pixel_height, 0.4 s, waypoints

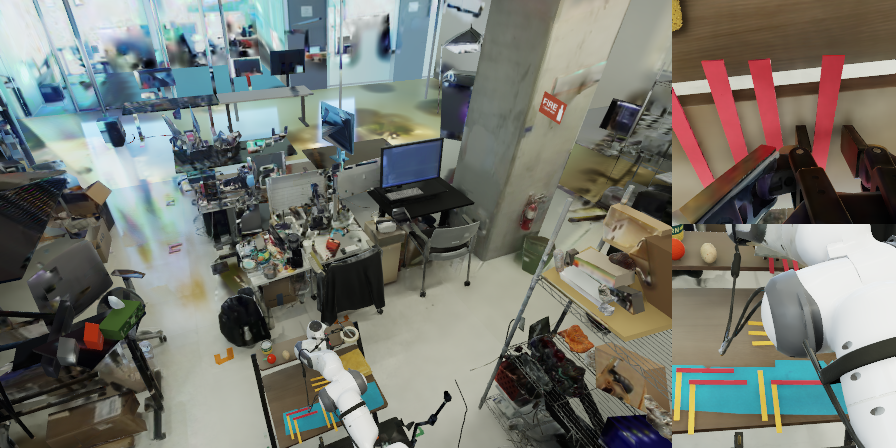R -139 1898 1419, -9 94 33, -96 0 -27, 29. Camera 2040, 0 57 82, 100 0 0

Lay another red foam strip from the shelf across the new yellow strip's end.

R313347140500500500471
